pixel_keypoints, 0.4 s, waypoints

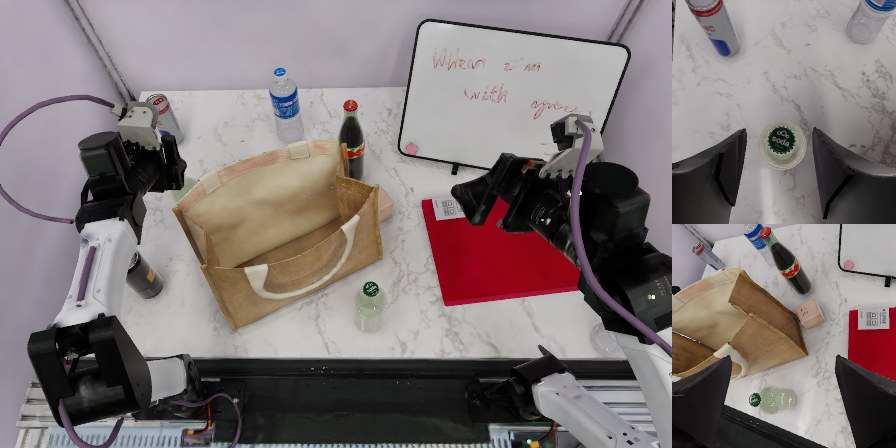R 210 -49 702, -39 -58 71, 88 0 48, 85. L -320 -117 942, 11 -57 81, 99 7 -8, 54. Camera 970, -4 -48 -87

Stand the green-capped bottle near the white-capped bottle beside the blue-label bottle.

R706526500 L317473551358426547326422546
